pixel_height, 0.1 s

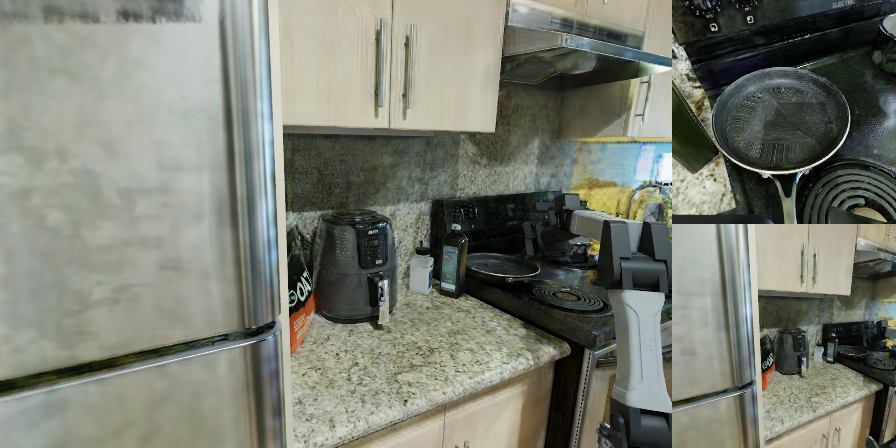R 632 321 1012, 1 49 87, 100 1 -2, 74. Camera 453, 0 20 98, 100 0 0

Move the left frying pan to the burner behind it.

done
